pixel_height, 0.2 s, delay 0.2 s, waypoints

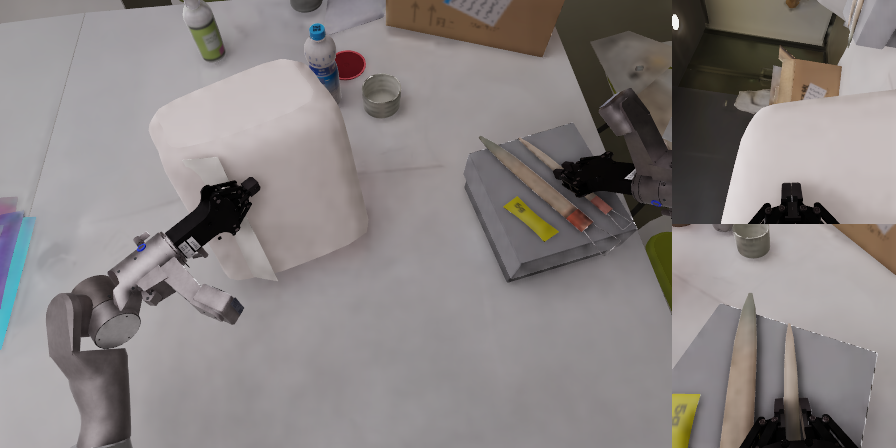R 327 730 448, -46 67 58, 78 0 62, 14. L -172 591 362, 73 1 68, 11 98 -13, 0. Camera 854, -8 89 44, 100 9 0

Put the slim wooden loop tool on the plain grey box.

R564169126500500500511 L247180266500496499500
